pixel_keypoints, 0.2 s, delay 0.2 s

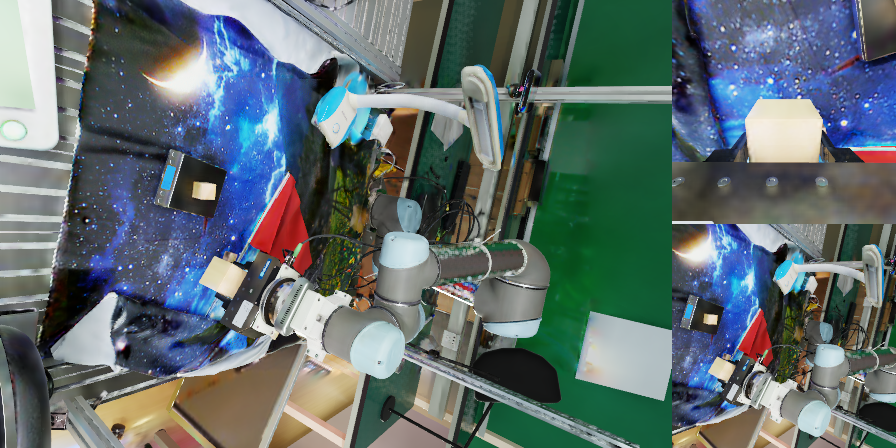R -215 112 741, -79 -19 59, 43 -86 29, 60. Camera 650, 79 19 -58

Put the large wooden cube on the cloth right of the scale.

R444618476396602485406576470
